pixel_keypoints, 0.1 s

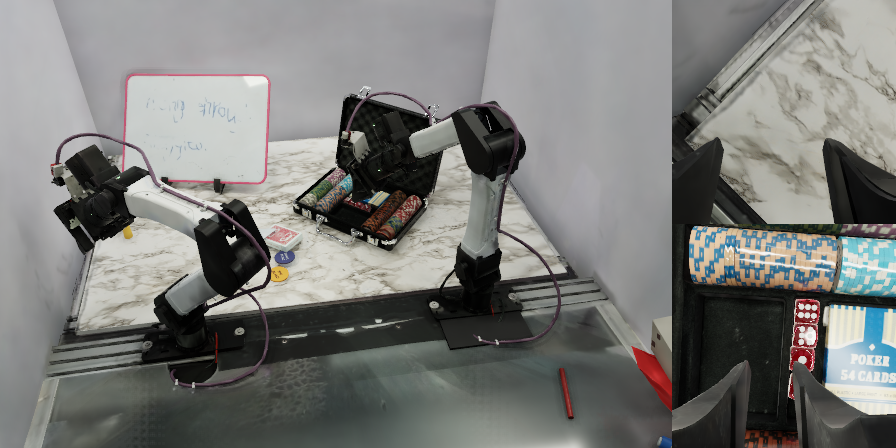R 54 -79 1451, -66 29 69, 47 -56 68, 25. L -494 29 1173, -62 25 74, 57 -51 64, 61. Camera 928, 0 -78 -63

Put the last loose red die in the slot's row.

R545430488508462489514450486 L281499500279505502244538498
